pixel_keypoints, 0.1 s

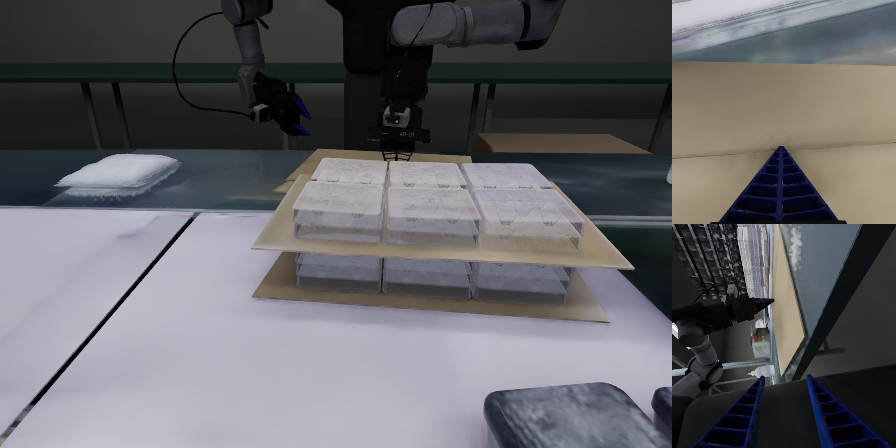R -78 -269 1163, 50 52 -69, -8 82 56, 45. L 116 -83 846, -8 99 11, -97 -10 24, 1. Camera 298, -1 -91 -42

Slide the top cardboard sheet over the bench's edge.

R453332500472339502471368498 L565343528553432530565434528
